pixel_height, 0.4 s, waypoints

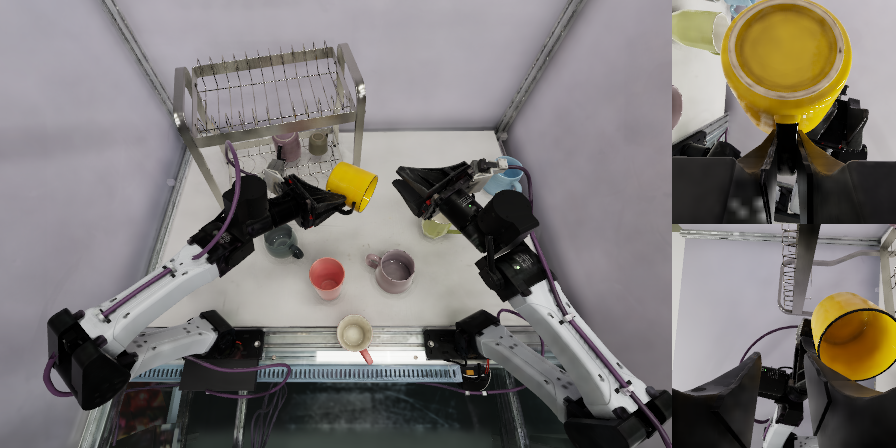R 117 469 370, -59 -7 81, -2 100 7, 37. L -8 535 363, 80 19 57, 13 -98 15, 12. Camera 848, -2 87 50, 100 2 0

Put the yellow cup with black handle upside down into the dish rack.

R415184264482505424501 L304212263550477548488
